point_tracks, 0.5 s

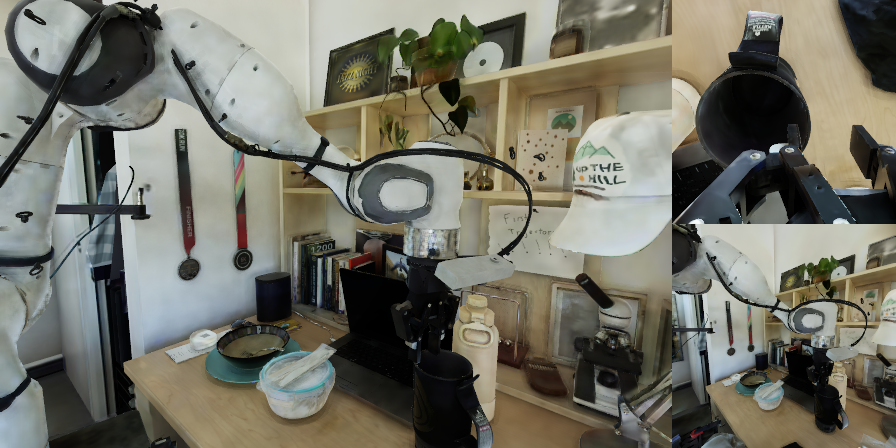R 152 218 556, -1 99 12, -86 6 -51, 43. Camera 504, 0 -99 -12
0: (427.9, 283.1, 0.542)
1: (437.6, 346.5, 0.572)
2: (411.4, 355.8, 0.540)

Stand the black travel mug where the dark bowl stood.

0: (427.8, 307.1, 0.555)
1: (437.3, 367.7, 0.586)
2: (411.8, 378.1, 0.554)
